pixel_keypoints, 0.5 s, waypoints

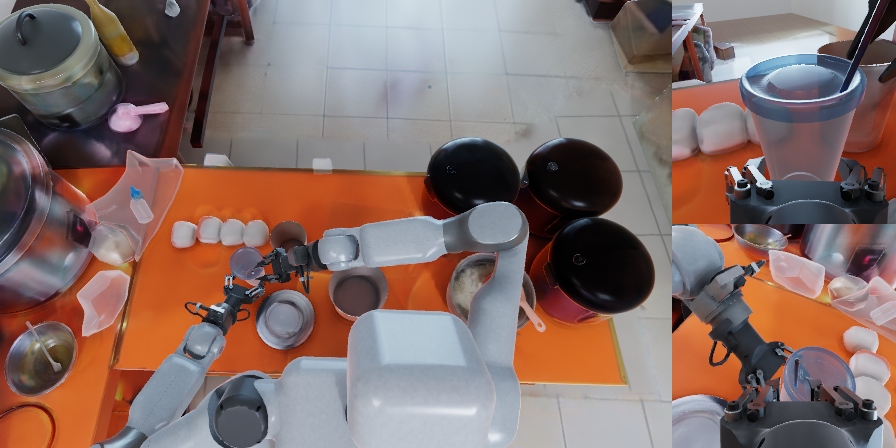R -219 137 1158, -74 27 61, -23 -96 15, 29. L -255 145 1290, 28 -59 76, 94 31 -10, 79. Camera 1290, 0 -40 -92

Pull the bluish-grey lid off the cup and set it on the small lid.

R444558494420577501418567497 L400612501431577502406564501
